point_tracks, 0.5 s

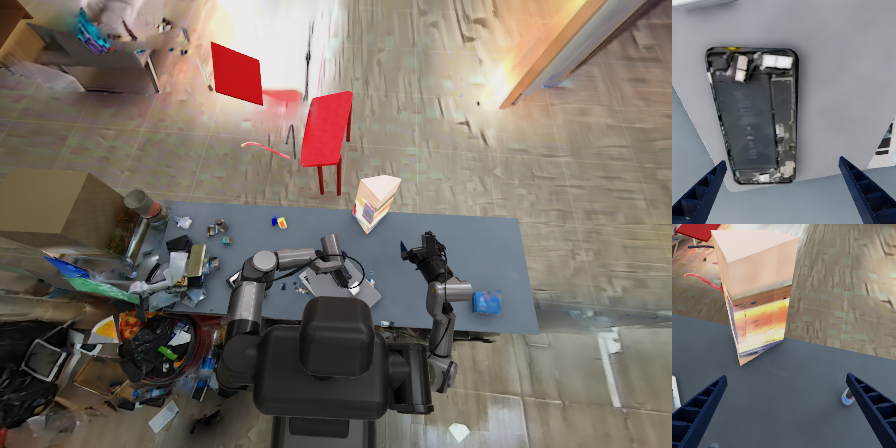R 308 65 1170, -17 -54 83, 98 -20 7, 101. L -24 189 1349, -2 32 95, -84 52 -19, 94. Camera 1395, 0 -38 -92
0: (428.2, 260.3, 1.071)
1: (400.2, 243.8, 1.166)
2: (430.1, 237.5, 1.174)
10: (330.6, 260.7, 1.235)
11: (319.9, 273.1, 1.338)
12: (341.2, 259.4, 1.360)

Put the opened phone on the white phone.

10: (335.0, 259.8, 1.236)
11: (324.0, 272.0, 1.340)
12: (345.2, 258.5, 1.361)
